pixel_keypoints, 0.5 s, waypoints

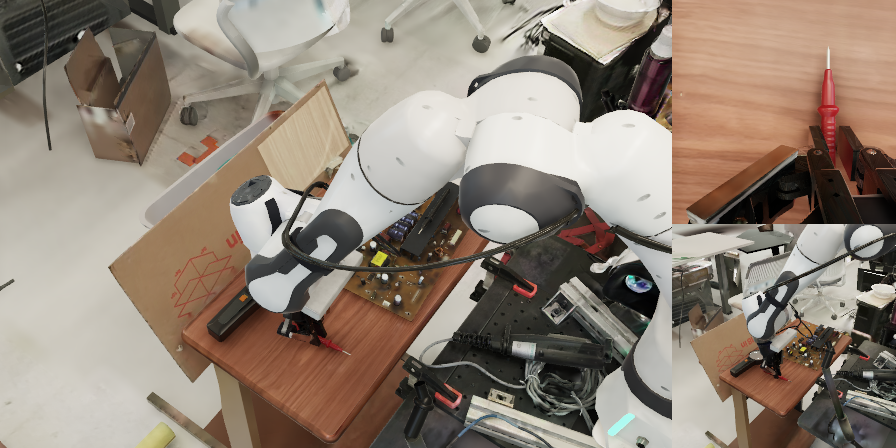R -34 196 1314, 27 72 64, -50 67 -54, 17. Camera 1165, 0 -63 -78

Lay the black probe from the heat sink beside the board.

R474543467497609467486628470
